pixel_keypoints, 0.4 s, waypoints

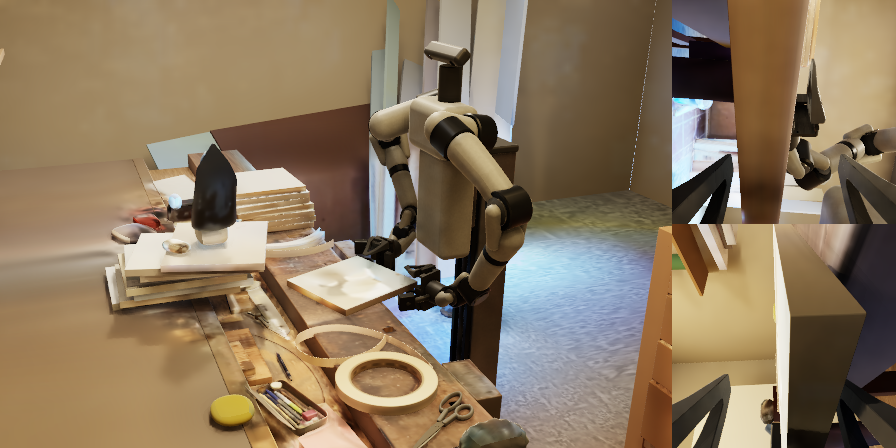R 89 115 2115, -62 33 -71, 5 92 38, 65. L 197 149 2016, -59 -28 76, -7 -92 -39, 67. Camera 913, 0 -94 -34

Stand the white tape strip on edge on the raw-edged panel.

R555538500531538499532583501 L602606499571560498571606499
